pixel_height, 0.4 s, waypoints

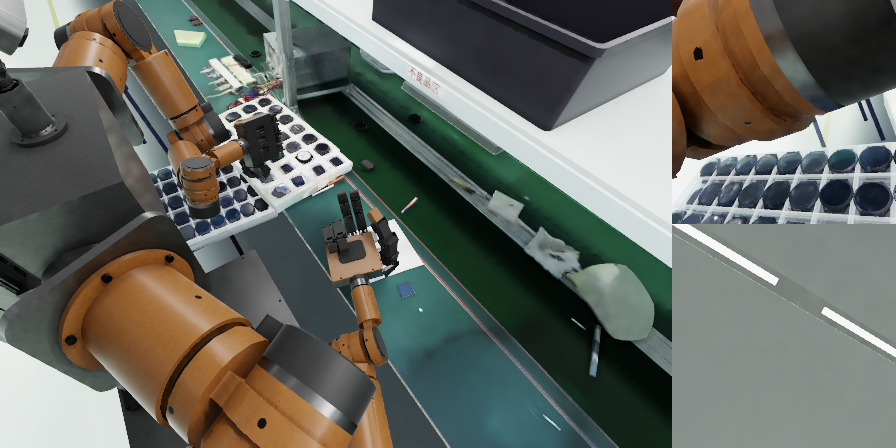R 57 603 505, 1 -97 23, 71 -16 -69, 70, tips -97 -70 152, -118 -143 154, -93 -161 152, -38 -90 42, -19 -109 34. L -288 714 842, -74 55 39, 28 -27 92, 68, tips -95 70 152, -116 142 155, -91 159 152, -37 90 42, -19 109 35. Camera 823, 0 80 60, 100 0 0

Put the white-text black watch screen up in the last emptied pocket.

R361207220500500500499t500500500m499499500r500500500l500500500 L248148119500500500499t500501499i500500500r500500500l500500500
